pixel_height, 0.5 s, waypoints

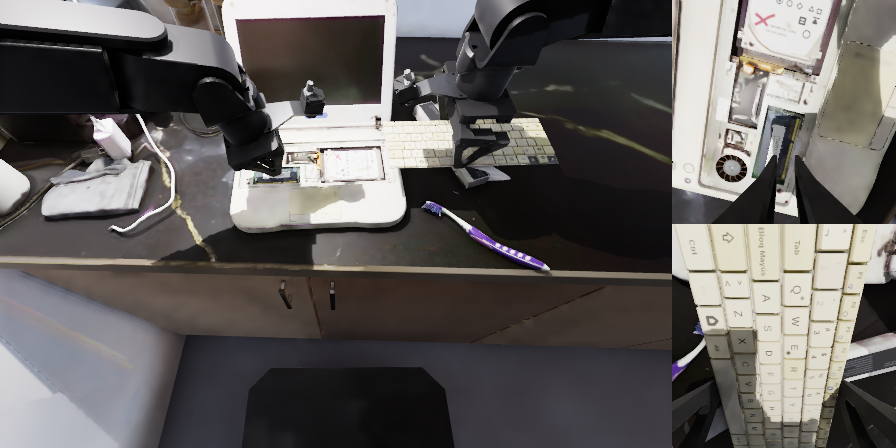R 175 324 338, -1 100 4, -5 -4 100, 90. L -99 354 310, 19 97 12, 29 6 -95, 14. Base. Camera 407, -1 86 50, 100 1 0

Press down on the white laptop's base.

R431136086501499500459 L263181053513486473486
